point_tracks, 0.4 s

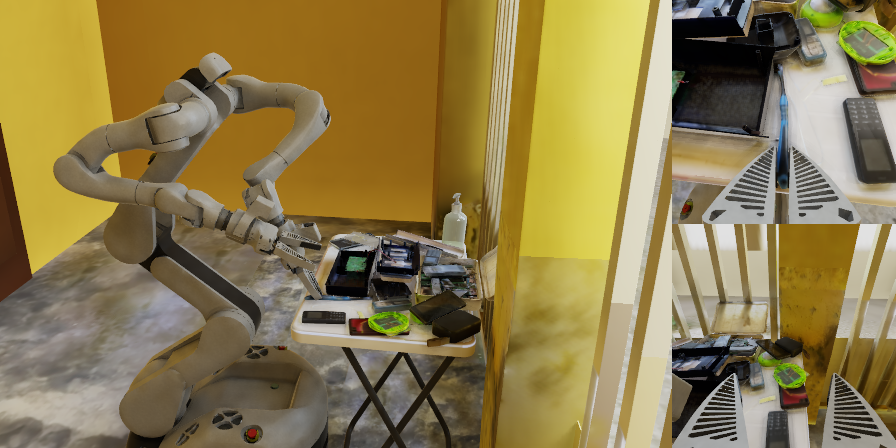R -56 85 1655, 92 38 6, -9 35 -93, 119. L -55 203 1844, 46 85 28, -6 34 -94, 15. Camera 843, 0 -94 -34
0: (272.1, 239.0, 1.648)
1: (317.6, 246.2, 1.720)
2: (311.2, 267.3, 1.590)
10: (297.6, 259.4, 1.811)
11: (316.5, 296.1, 1.827)
12: (317.6, 290.8, 1.860)

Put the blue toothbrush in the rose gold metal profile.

10: (297.4, 260.4, 1.802)
11: (316.5, 296.9, 1.821)
12: (317.6, 292.1, 1.850)
